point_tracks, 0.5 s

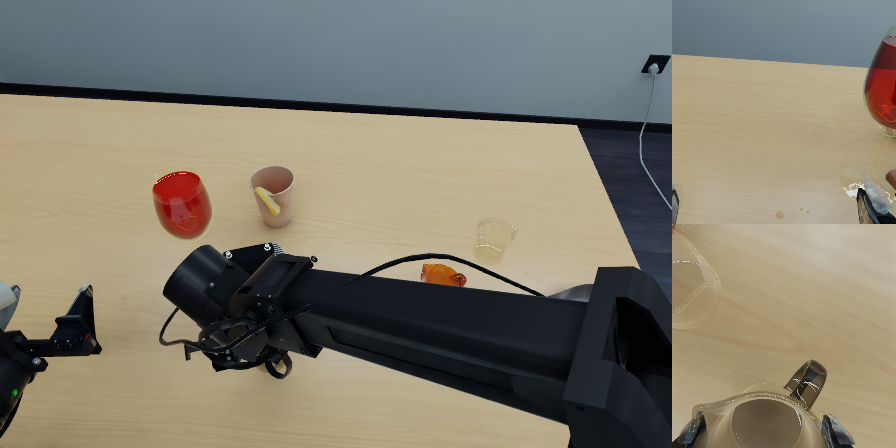R -90 141 586, -11 25 96, 97 -19 16, 58. L -343 85 546, 1 -66 75, 100 -3 -5, 88. Camera 605, 0 -68 -74
0: (261.8, 332.0, 0.470)
1: (235.9, 340.7, 0.579)
2: (295.8, 326.8, 0.592)
10: (-8.6, 388.0, 0.456)
11: (93.6, 294.0, 0.544)
12: (6.5, 296.1, 0.549)

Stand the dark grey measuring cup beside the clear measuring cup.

0: (225.7, 339.2, 0.473)
1: (208.8, 348.9, 0.579)
2: (249.9, 333.8, 0.593)
